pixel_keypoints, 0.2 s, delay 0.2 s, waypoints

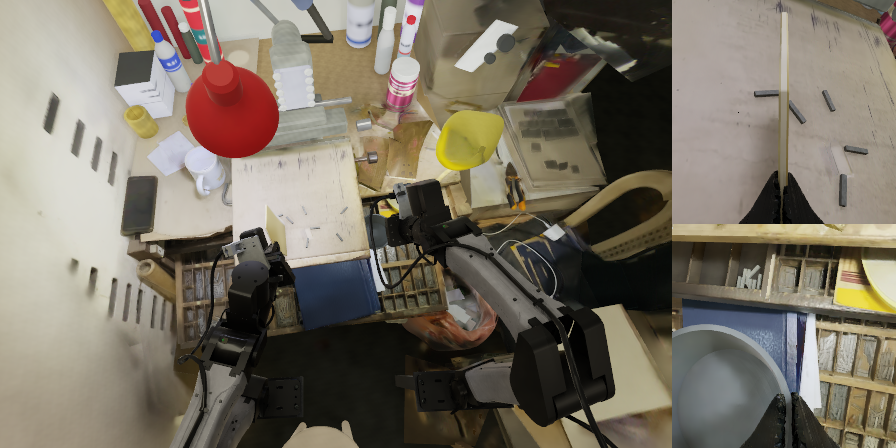R 134 4 819, -30 -7 95, 94 -19 28, 6. L -129 49 724, 9 -61 79, 93 -23 -29, 3. Camera 842, 0 -40 -92

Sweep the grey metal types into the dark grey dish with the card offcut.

R581507496551502497558499495 L452597513467536519459538515
